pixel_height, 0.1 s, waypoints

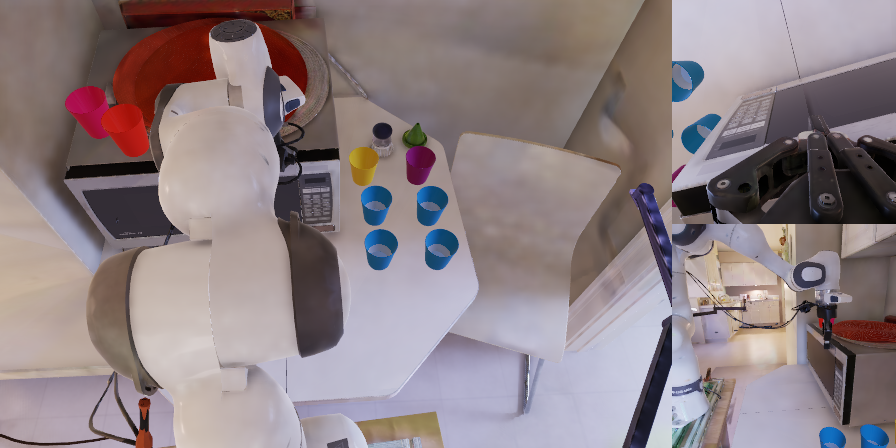R -132 806 648, 4 100 3, -98 4 19, 0. Camera 1093, 0 84 55, 100 0 0

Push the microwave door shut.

R270179287507498503540
